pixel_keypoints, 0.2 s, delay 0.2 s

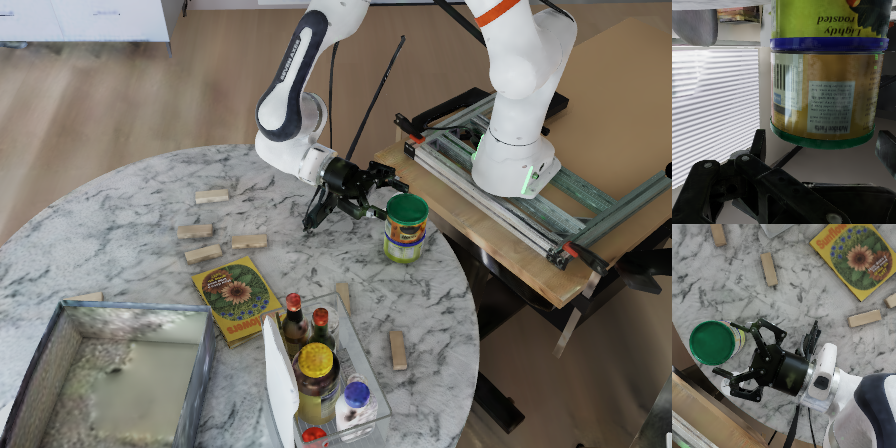R 126 -41 1254, 84 43 -33, 54 -61 58, 89. Camera 1018, 0 -68 -73

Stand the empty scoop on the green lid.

R507372491541446527560410517
